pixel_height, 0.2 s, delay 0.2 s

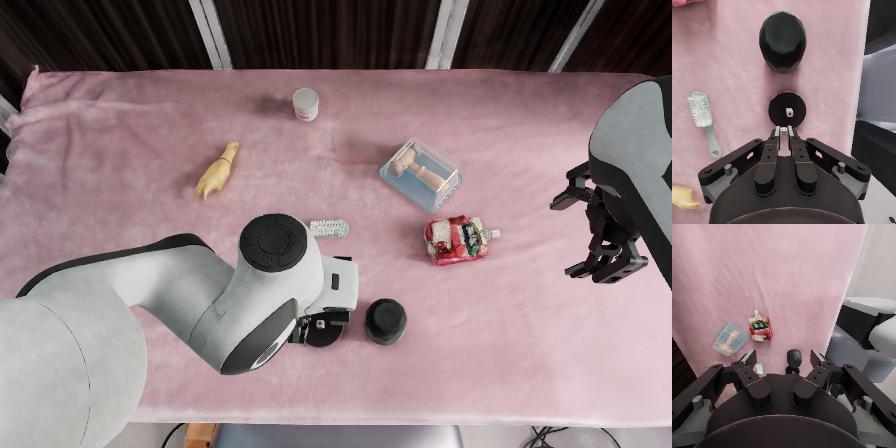R 289 592 227, -26 97 -1, 4 0 -100, 85. L -70 784 175, 1 100 0, -5 0 -100, 11. Camera 862, -2 92 39, 100 2 0

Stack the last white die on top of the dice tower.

R566238269500500500501 L310319075499500502489
